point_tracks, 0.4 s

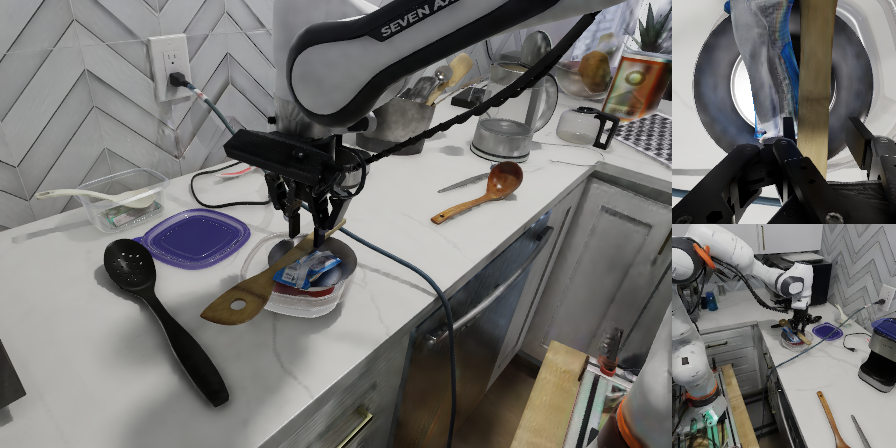R -45 17 679, -5 85 53, -85 -31 42, 41. Camera 468, 6 -85 -53
0: (308.1, 162.6, 0.616)
1: (323.4, 241.5, 0.666)
2: (290.5, 228.5, 0.692)

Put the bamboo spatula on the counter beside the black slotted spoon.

0: (310.6, 168.9, 0.618)
1: (325.2, 246.8, 0.670)
2: (291.8, 233.5, 0.694)
